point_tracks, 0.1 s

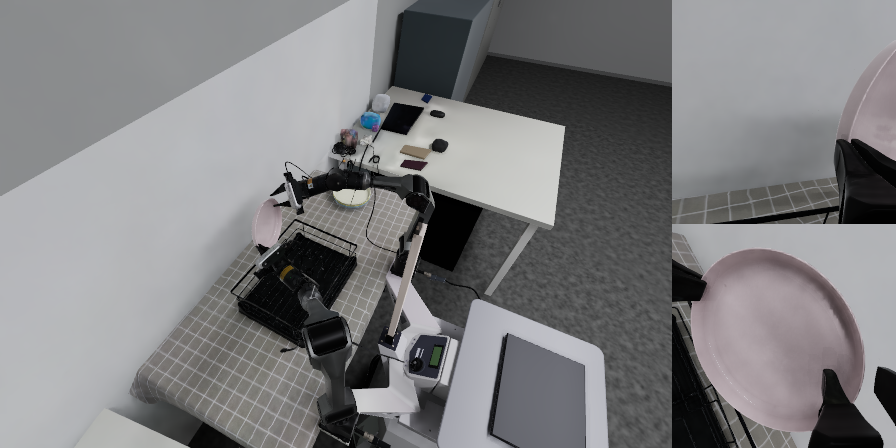R -202 -79 1078, -91 29 31, -31 -95 -3, 29. L -244 79 1041, -72 -49 49, 69 -63 37, 3. Camera 1101, 1 -68 -73
0: (307.0, 188.7, 1.042)
1: (277.6, 207.2, 1.079)
2: (273.0, 193.3, 1.078)
10: (283.9, 269.7, 0.982)
11: (262.9, 246.4, 1.045)
12: (257.4, 251.0, 1.037)

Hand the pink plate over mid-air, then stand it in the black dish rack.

0: (304.9, 187.8, 1.044)
1: (275.1, 205.4, 1.081)
2: (270.9, 191.4, 1.079)
10: (283.9, 269.8, 0.982)
11: (262.6, 246.7, 1.044)
12: (257.8, 250.7, 1.037)
